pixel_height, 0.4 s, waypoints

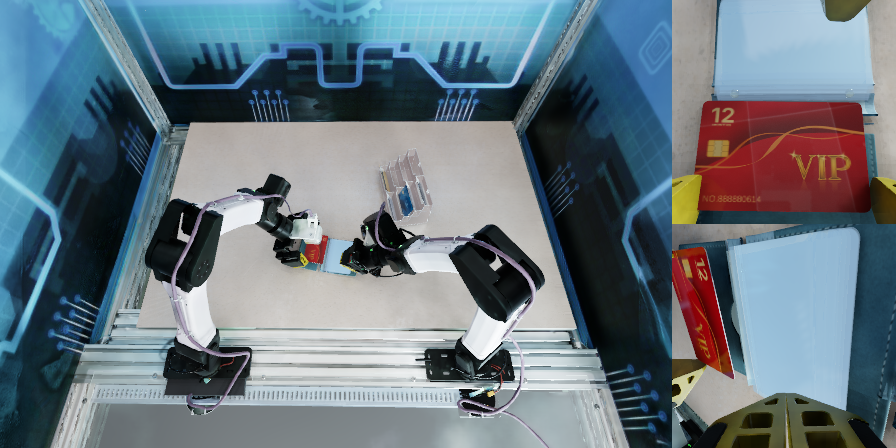R 12 927 410, -67 72 16, 71 69 -15, 0. L -87 925 461, 57 82 -8, -17 2 -98, 84. Camera 953, -1 87 50, 100 1 0

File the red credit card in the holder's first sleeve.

R345264025498500498500 L307249022498499501489
